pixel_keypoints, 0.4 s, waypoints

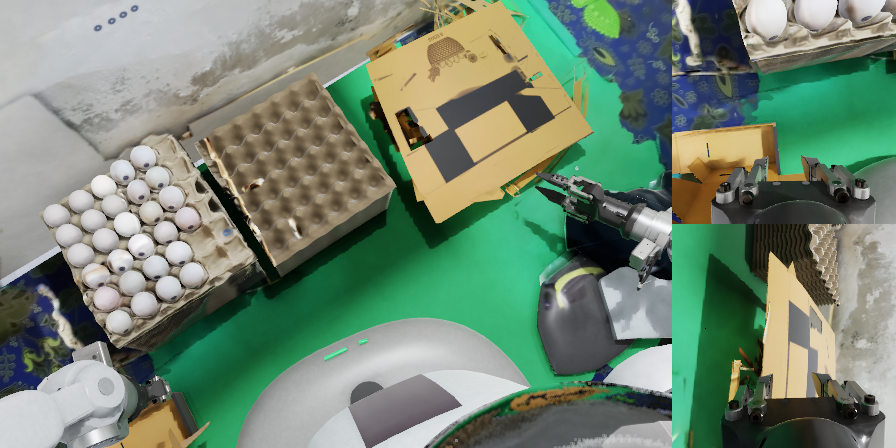R 406 -82 1145, -74 -42 53, -26 -55 -80, 43. L -306 298 989, 1 28 96, 91 -40 11, 36. Camera 1245, 0 -27 -96

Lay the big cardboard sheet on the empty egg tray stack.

R770464560714437555716410551 L315767595350754585321780583
